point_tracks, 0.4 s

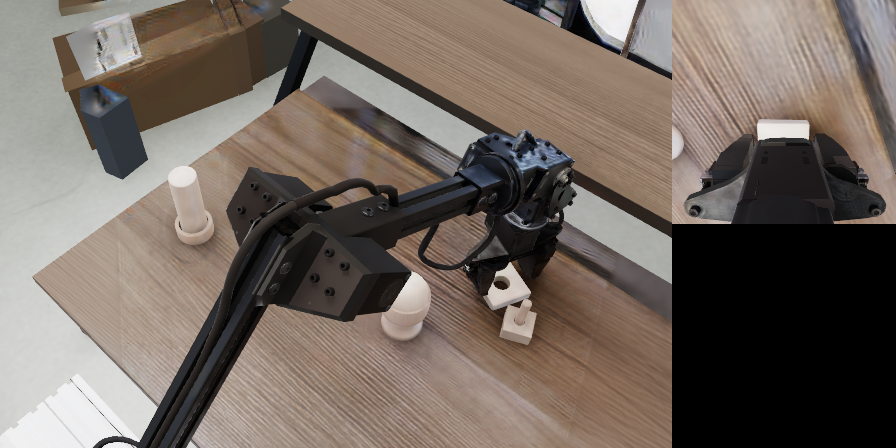R 171 49 683, -1 61 79, 93 -29 23, 49. Camera 596, 0 -61 -79
0: (532.7, 196.3, 0.588)
1: (474.7, 283.2, 0.675)
2: (533.6, 262.4, 0.691)

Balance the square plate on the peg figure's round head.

0: (530.5, 204.4, 0.595)
1: (473.0, 290.0, 0.681)
2: (531.3, 268.9, 0.698)
